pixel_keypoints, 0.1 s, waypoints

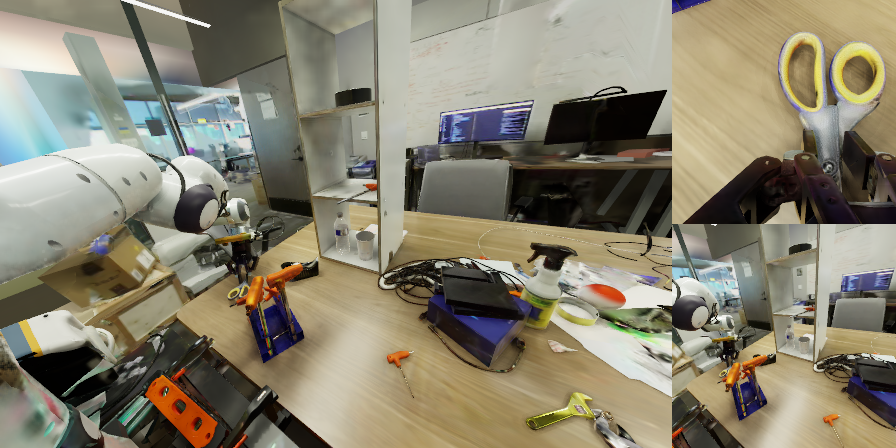R -377 230 846, 19 95 -23, -98 18 -8, 21. Camera 552, -10 -90 -42

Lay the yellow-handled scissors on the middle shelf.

R407530466410574461405575468
